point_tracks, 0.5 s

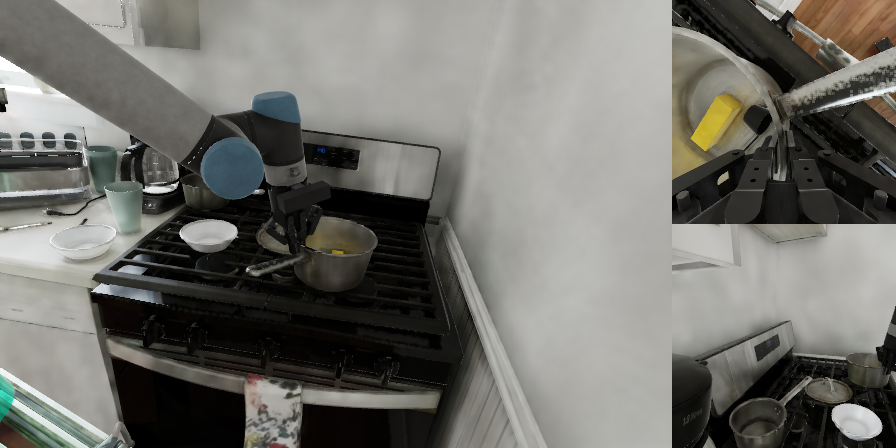R -80 48 743, 7 85 52, -84 33 -44, 5. Camera 498, 11 -90 -42
0: (289.5, 195.4, 0.680)
1: (302.8, 245.1, 0.748)
2: (291.9, 249.6, 0.737)

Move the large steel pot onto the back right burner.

0: (290.7, 187.5, 0.674)
1: (303.6, 238.5, 0.741)
2: (295.0, 242.1, 0.733)
